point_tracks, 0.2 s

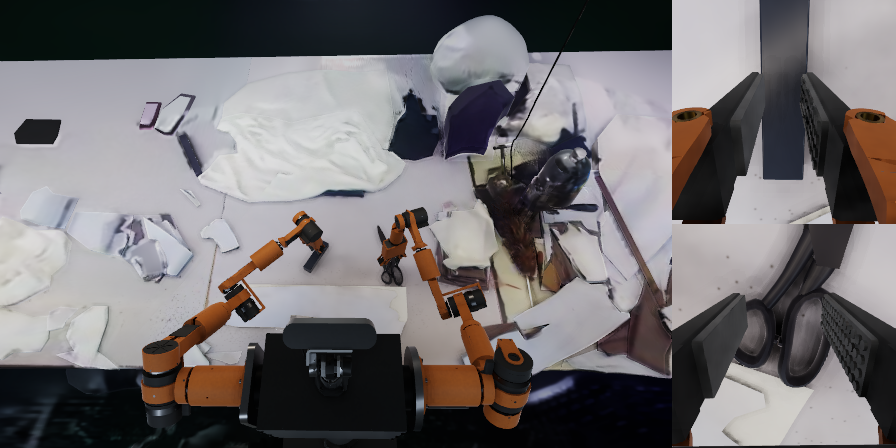R 215 161 1559, 2 52 86, 93 -32 17, 45. L -81 103 1585, 11 38 92, 86 43 -28, 21. Camera 1472, -2 -52 -85
0: (393.4, 250.8, 1.456)
1: (383.0, 267.4, 1.554)
2: (397.8, 261.9, 1.564)
10: (310.8, 239.4, 1.475)
11: (320.3, 251.8, 1.579)
12: (311.6, 247.3, 1.591)

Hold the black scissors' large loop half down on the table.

0: (395.6, 250.9, 1.456)
1: (383.5, 268.5, 1.551)
2: (401.6, 261.4, 1.565)
10: (310.8, 239.4, 1.475)
11: (320.4, 252.0, 1.579)
12: (311.4, 247.2, 1.591)
